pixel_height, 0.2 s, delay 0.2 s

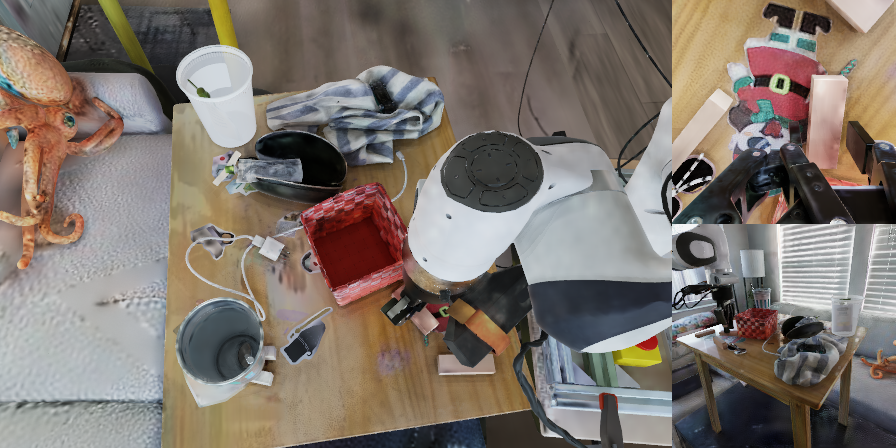R 114 619 189, 0 100 1, -77 1 -64, 40. Camera 649, 0 89 45, 100 0 0

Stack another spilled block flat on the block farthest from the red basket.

R416308017499502500501
